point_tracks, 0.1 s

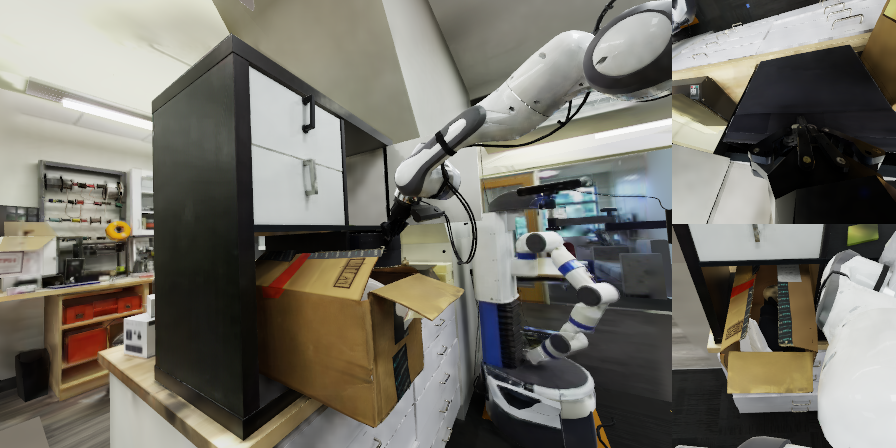R 178 63 900, -28 84 47, -75 12 -65, 1. Camera 356, -5 -100 6
0: (400.6, 212.3, 0.844)
1: (389.0, 241.5, 0.907)
2: (385.2, 242.5, 0.894)

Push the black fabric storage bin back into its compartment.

0: (401.6, 211.7, 0.841)
1: (389.7, 241.2, 0.903)
2: (386.1, 242.2, 0.890)
